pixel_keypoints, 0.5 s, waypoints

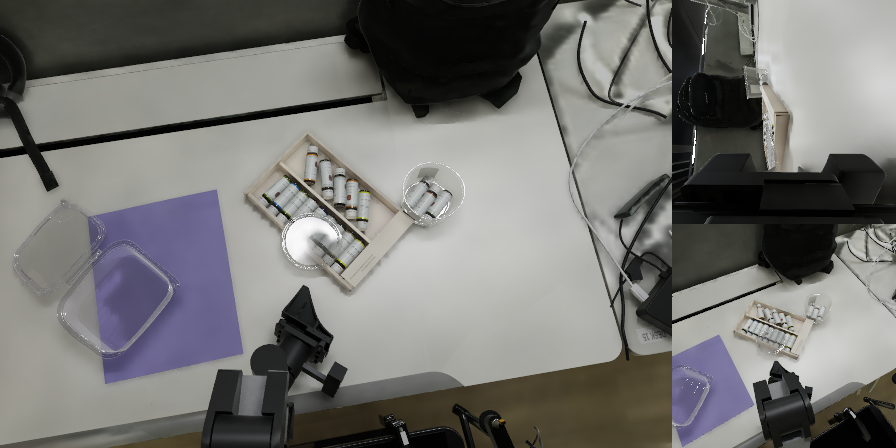R -63 133 1067, 48 -68 55, -15 56 82, 33. Camera 1089, 0 -28 -96

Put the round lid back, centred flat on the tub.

R420665501454574495452594501
